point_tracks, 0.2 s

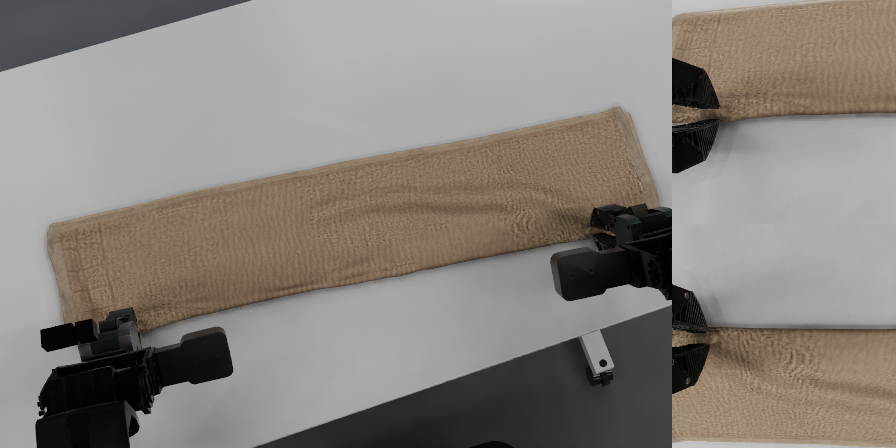R 336 8 1127, -10 -12 99, -20 -97 -14, 9. L -251 132 1083, -10 -12 99, 19 97 14, 9. Camera 1084, 0 -33 -94
0: (642.0, 244.0, 1.008)
1: (601.8, 241.6, 1.129)
2: (598.2, 219.6, 1.125)
10: (117.0, 359.0, 0.964)
11: (133.7, 343.4, 1.085)
12: (128.3, 320.7, 1.081)

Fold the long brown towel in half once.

0: (642.5, 245.2, 1.009)
1: (601.7, 240.0, 1.129)
2: (599.2, 224.8, 1.127)
10: (117.9, 360.5, 0.966)
11: (133.9, 341.8, 1.085)
12: (130.2, 326.2, 1.083)
